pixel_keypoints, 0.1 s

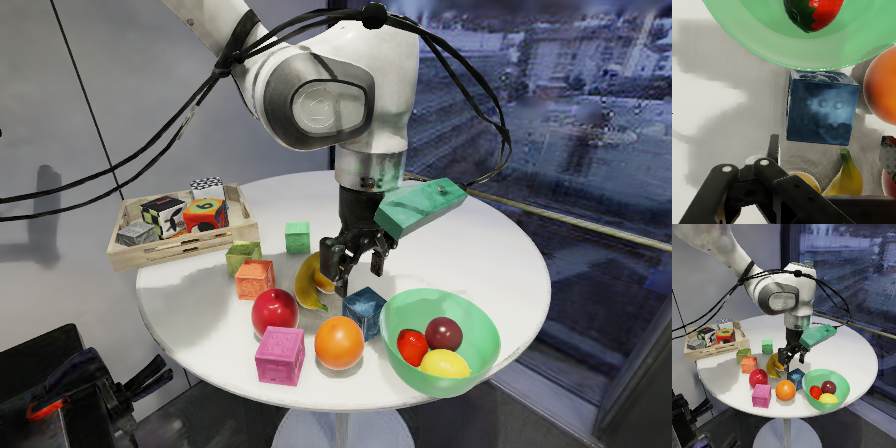R 36 90 490, -3 87 49, -75 30 -58, 75. Camera 400, -1 -88 -48

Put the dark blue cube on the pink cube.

R530488514546573505504608514
